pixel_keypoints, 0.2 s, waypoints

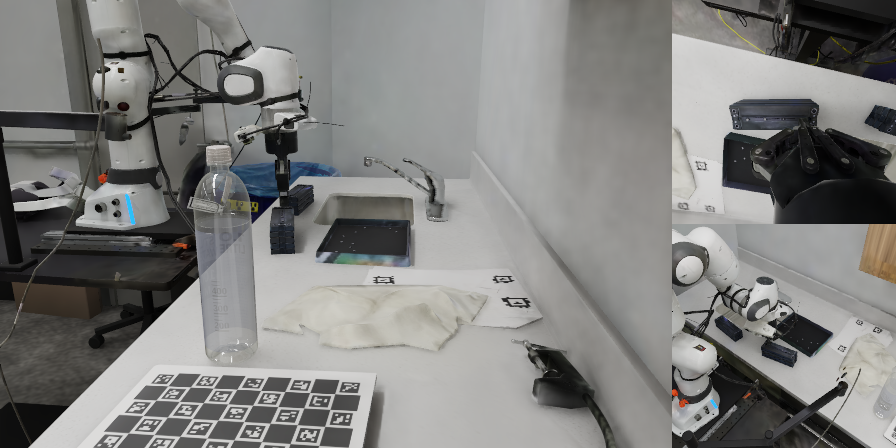R -123 -55 1269, 1 96 27, -8 -27 96, 3. Camera 387, -1 -96 -28

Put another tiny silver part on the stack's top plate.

R446392500448469503448467498
